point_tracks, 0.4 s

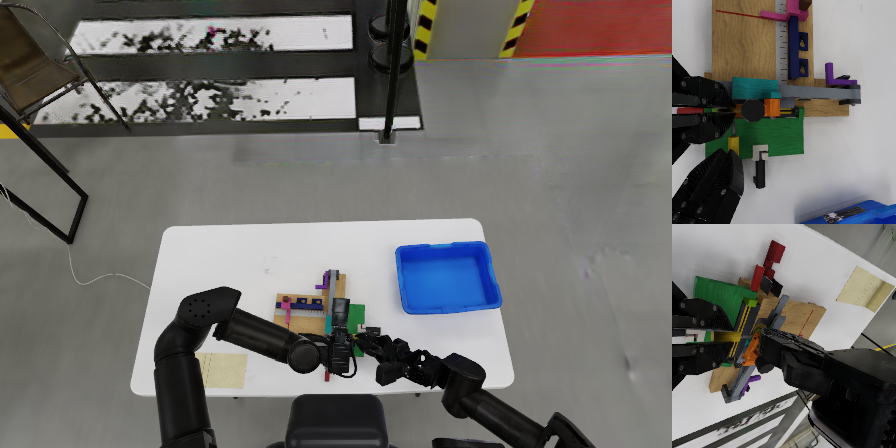R 73 344 1222, -70 -15 70, 6 -99 -15, 12. L 9 339 1213, 1 14 99, 100 7 -1, 5. Camera 1339, -2 -49 -87
0: (392.0, 353.8, 1.138)
1: (359.9, 343.9, 1.225)
2: (360.7, 333.7, 1.220)
10: (339.0, 344.2, 1.094)
11: (343.1, 338.3, 1.213)
12: (334.8, 337.7, 1.213)

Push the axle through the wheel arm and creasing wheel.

0: (390.8, 354.1, 1.139)
1: (359.3, 341.3, 1.225)
2: (359.9, 335.0, 1.222)
10: (339.0, 344.3, 1.094)
11: (342.3, 338.3, 1.213)
12: (335.6, 337.8, 1.213)
